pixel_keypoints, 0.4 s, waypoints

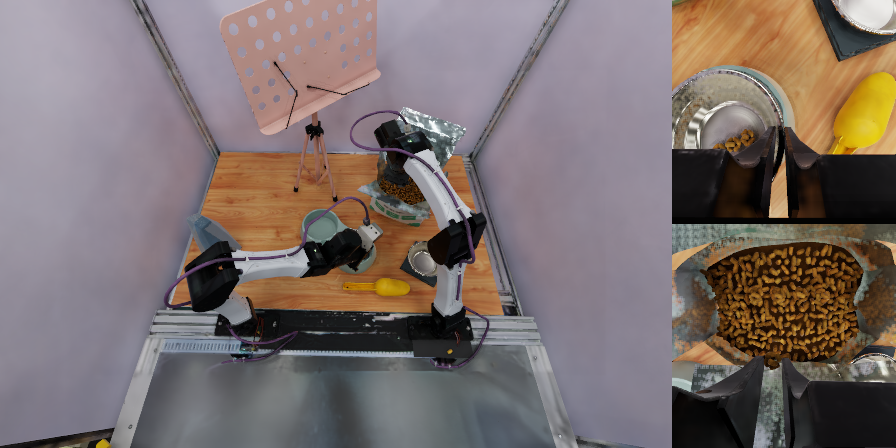R 200 -139 908, 29 0 96, 88 40 -27, 15. L 92 97 909, 67 -11 73, 59 69 -43, 9. Camera 941, -1 -51 -86

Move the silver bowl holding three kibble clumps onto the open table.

R558427498557433497565438500 L506550475533538475529532470
